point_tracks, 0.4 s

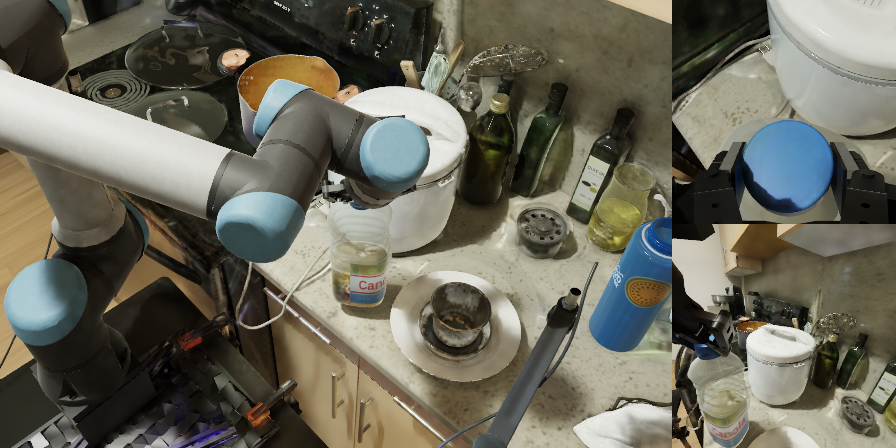R 40 -45 948, -9 11 99, 99 -9 10, 41. Camera 925, 0 -67 -74
0: (373.5, 180.7, 0.829)
1: (342.1, 196.4, 0.945)
2: (381.5, 193.1, 0.951)

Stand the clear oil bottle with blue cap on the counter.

0: (370.8, 200.3, 0.854)
1: (352.5, 212.4, 0.972)
2: (366.9, 211.2, 0.974)
